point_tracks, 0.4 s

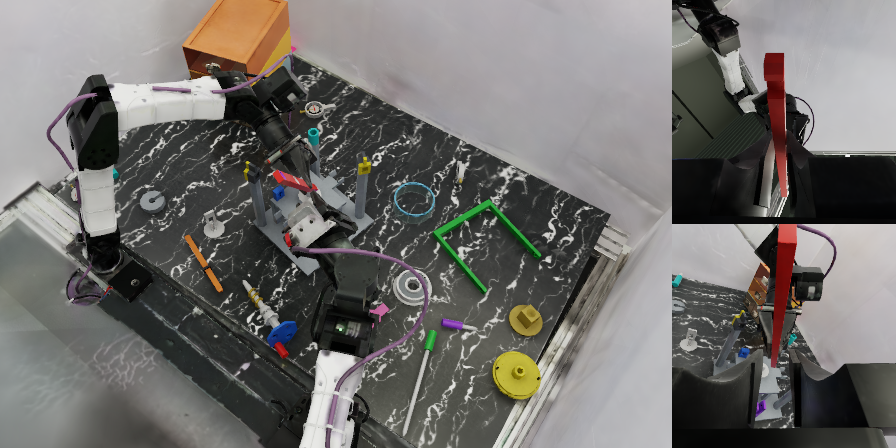R -46 -35 911, -52 -78 34, 77 -60 -20, 26. L -54 -68 1017, 57 81 -10, 80 -58 -13, 10. Camera 1105, 1 -53 -85
0: (347.3, 262.3, 0.870)
1: (296.6, 210.9, 0.915)
2: (318.6, 193.2, 0.906)
10: (268.4, 132.4, 1.029)
11: (312.4, 181.0, 1.015)
12: (299.1, 190.8, 1.019)

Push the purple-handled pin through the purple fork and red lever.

0: (348.7, 267.1, 0.882)
1: (299.2, 216.9, 0.930)
2: (321.2, 199.8, 0.923)
10: (267.6, 132.3, 1.027)
11: (309.6, 182.4, 1.013)
12: (300.7, 189.0, 1.016)
